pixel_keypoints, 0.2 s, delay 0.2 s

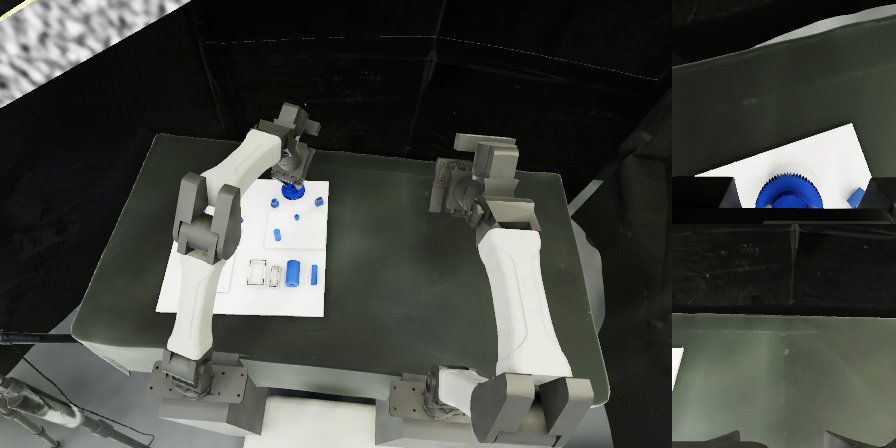R 238 -45 797, 3 -32 95, 100 9 -1, 72. L -115 -102 1036, 10 13 99, 94 31 -14, 29. Camera 899, 3 -51 -86

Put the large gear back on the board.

R634495500592464500641470500 L448434520466452519452446517
